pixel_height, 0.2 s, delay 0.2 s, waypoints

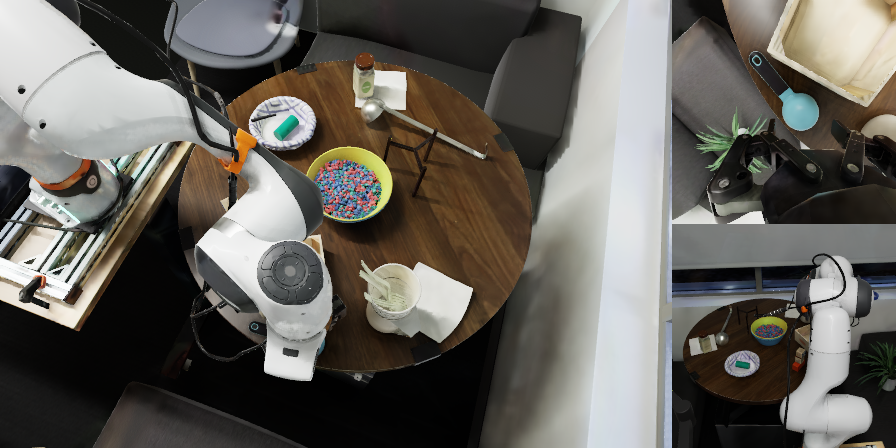R -45 767 151, 0 100 -1, 82 0 58, 79. Camera 817, 0 90 44, 100 -1 0

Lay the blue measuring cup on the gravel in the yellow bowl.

R307337052501500500501
